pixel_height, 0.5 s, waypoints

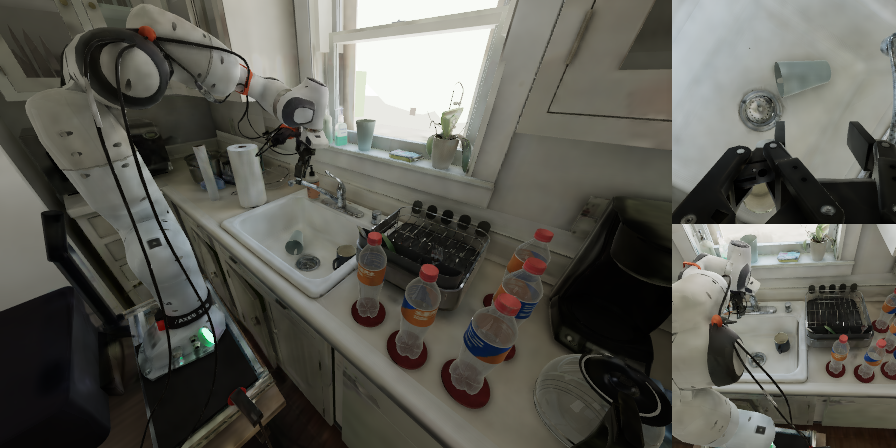R -140 346 878, -24 96 16, 18 -12 98, 51. Camera 563, 0 54 84, 100 0 0

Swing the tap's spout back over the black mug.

R296166226485471460501
